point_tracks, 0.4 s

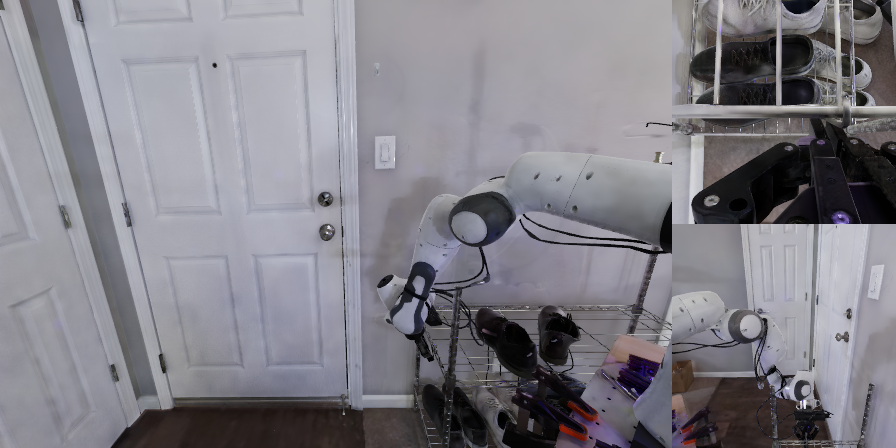R 337 480 969, 50 84 20, -5 26 -96, 6. Camera 499, -4 -97 -26
0: (414.8, 331.6, 0.944)
1: (428.3, 354.4, 0.981)
2: (430.3, 359.6, 0.956)

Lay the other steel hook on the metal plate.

0: (411.0, 321.0, 0.927)
1: (424.9, 345.4, 0.961)
2: (426.5, 349.4, 0.941)
